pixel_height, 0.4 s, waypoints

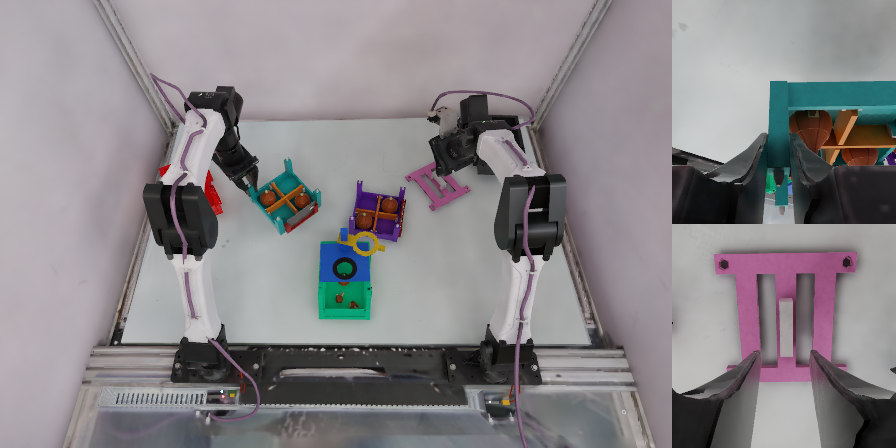R 268 880 676, -26 85 46, 87 -1 50, 36. L -233 812 570, 2 100 1, 77 -2 64, 14. Camera 968, -2 87 50, 100 3 0

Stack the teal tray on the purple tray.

R445168087500500500499 L323189172494443492486
